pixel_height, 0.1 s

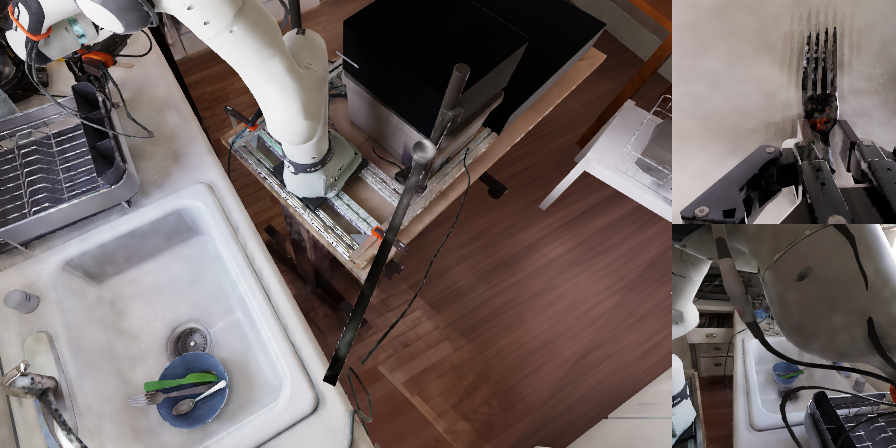R -663 903 819, -3 99 -13, -21 -13 -97, 23. Camera 918, 0 90 43, 100 0 0

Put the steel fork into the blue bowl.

R101101027485489500477
